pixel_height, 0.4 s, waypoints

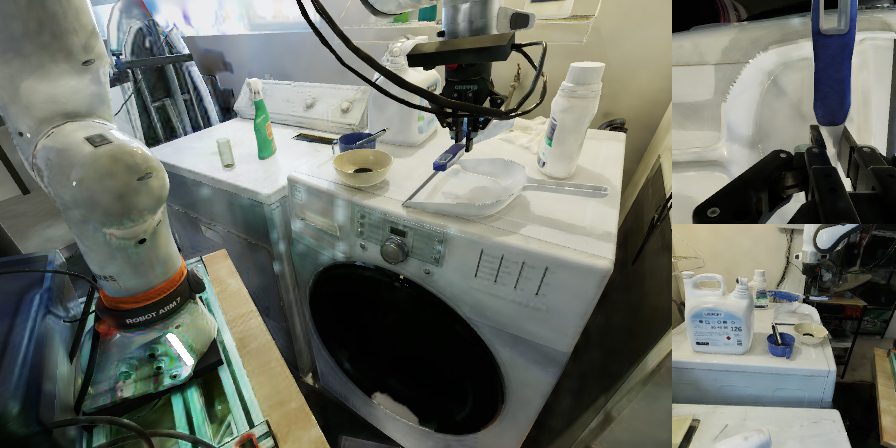R 220 230 580, 6 99 -9, -76 11 64, 16. Camera 357, -4 56 83, 100 7 0

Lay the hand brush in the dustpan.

R470166082502497498484
